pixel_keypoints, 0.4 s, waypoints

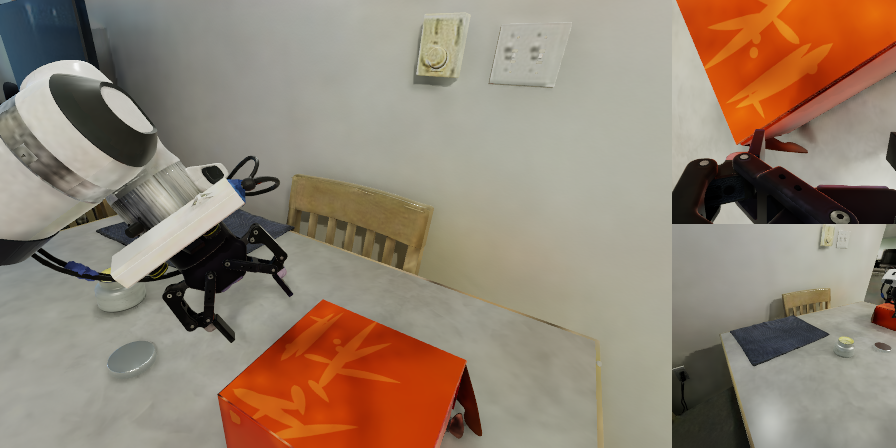R -98 123 454, 54 78 31, -79 60 -15, 88. Camera 416, 3 -91 -41

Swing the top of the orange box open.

R383535623472580494427655591
